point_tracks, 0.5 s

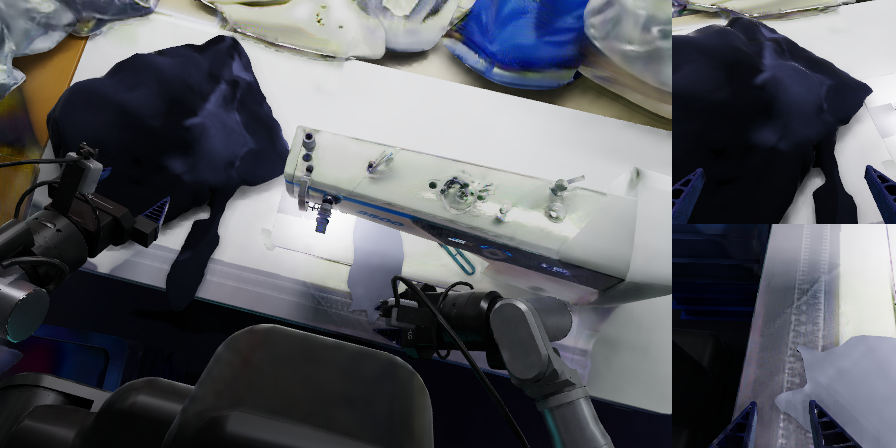R 74 164 1038, -74 10 67, 11 -96 26, 35. L -303 -57 912, 37 -53 76, 89 43 -14, 103. Camera 1070, 1 -26 -96
0: (438.2, 319.8, 0.958)
1: (377.5, 335.4, 1.031)
2: (380.2, 303.7, 1.045)
10: (80.7, 228.7, 0.820)
11: (170.8, 203.8, 0.903)
12: (101.8, 169.1, 0.920)

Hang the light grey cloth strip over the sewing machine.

0: (435.2, 320.1, 0.972)
1: (376.3, 325.8, 1.049)
2: (377.2, 314.3, 1.054)
